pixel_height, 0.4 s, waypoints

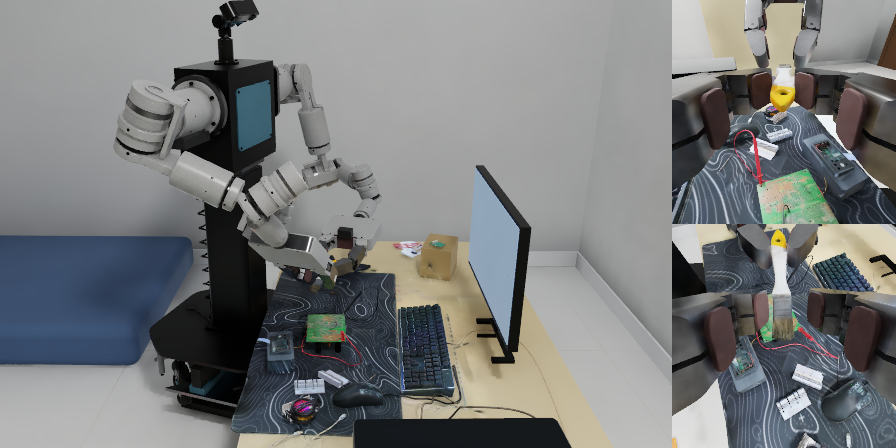R -44 702 1504, 28 67 69, 92 3 -40, 50. L -21 711 1591, -31 13 -94, -95 3 31, 22. Camera 962, 0 34 94, 100 0 0

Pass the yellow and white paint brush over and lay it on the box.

R316282259500499500499 L336262247500499500499
